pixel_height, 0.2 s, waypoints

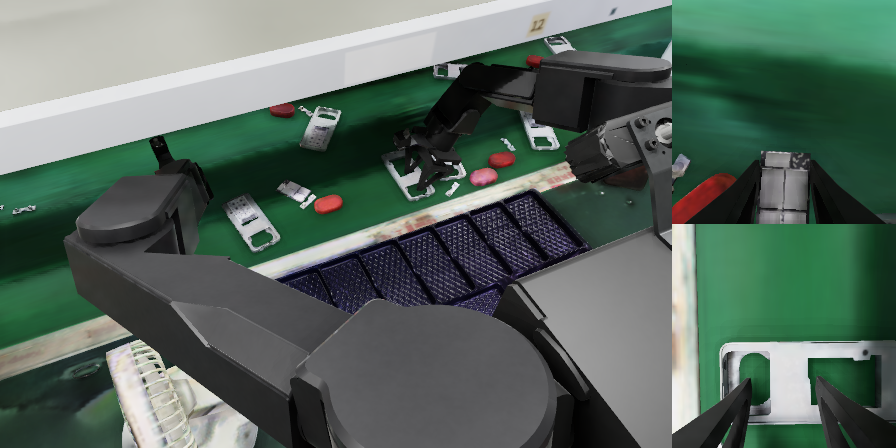R 164 727 730, -38 91 -15, -40 -2 92, 49. L -300 717 653, -27 83 49, 87 -2 50, 37. Camera 747, 0 77 64, 100 0 0

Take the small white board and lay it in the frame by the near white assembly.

R416165053499502506501 L194178076510510495496
